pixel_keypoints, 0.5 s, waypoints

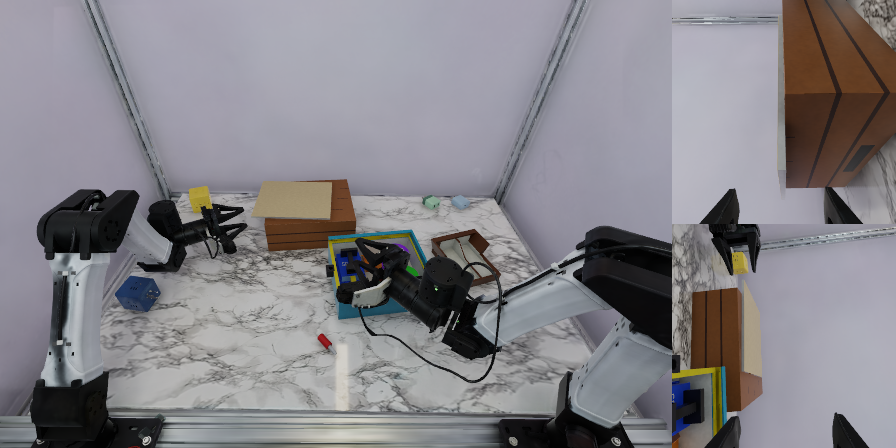R 49 62 646, -68 -49 55, 10 -80 -59, 52. L -257 -14 871, 88 -30 37, -2 76 65, 52. Camera 658, 1 -76 -64

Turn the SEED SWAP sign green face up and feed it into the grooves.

R570613518521580518523542507 L360512500408505497403478503
